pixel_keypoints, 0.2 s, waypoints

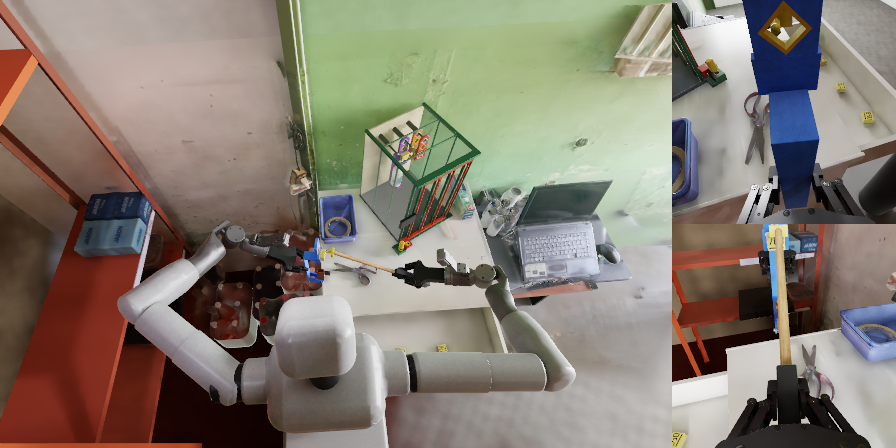R 212 162 1173, -97 -2 25, 15 -85 51, 18. L -101 135 1206, 88 36 30, -17 85 -51, 30. Camera 1241, -1 -52 -85

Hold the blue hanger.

R606576500568577505568568497 L437542500470563506471556494
